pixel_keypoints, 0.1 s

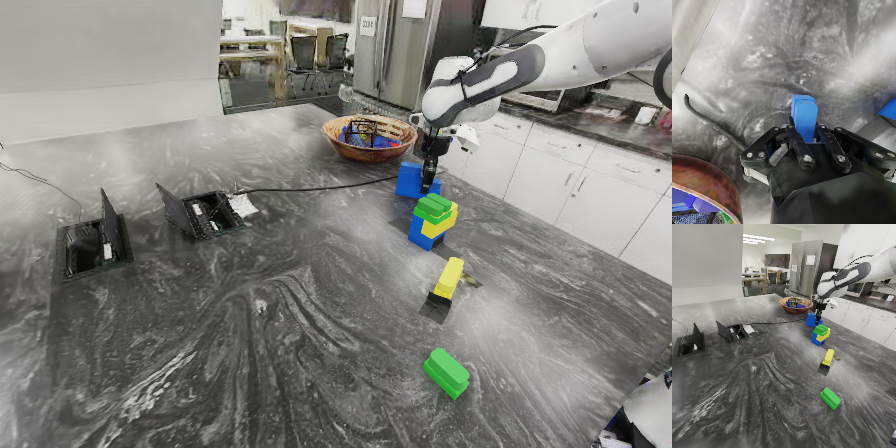R 264 -109 947, -4 81 58, -26 56 -79, 32. Camera 488, 4 -81 -58

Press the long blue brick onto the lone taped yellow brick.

R606355433596416425597420450
